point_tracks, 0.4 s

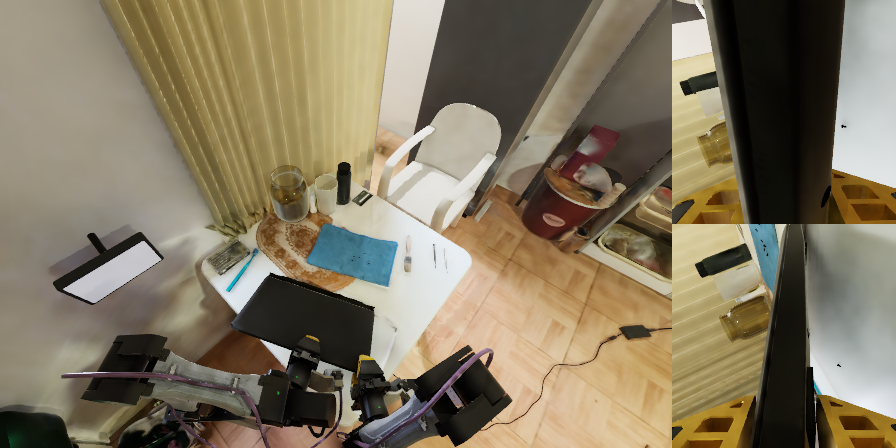R 65 352 721, -17 -53 83, -28 83 48, 25. L -63 311 732, 23 -37 90, -26 87 42, 25. Camera 888, 0 -63 -78
0: (375.4, 414.8, 0.622)
1: (364.7, 357.7, 0.710)
2: (359.0, 368.4, 0.732)
10: (294.3, 386.1, 0.623)
11: (309.5, 351.0, 0.741)
12: (313.3, 338.9, 0.722)

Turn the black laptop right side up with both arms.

0: (385.6, 418.1, 0.644)
1: (370.6, 363.0, 0.728)
2: (368.9, 368.5, 0.745)
10: (303.8, 403.3, 0.654)
11: (318.9, 357.2, 0.756)
12: (318.7, 351.6, 0.739)
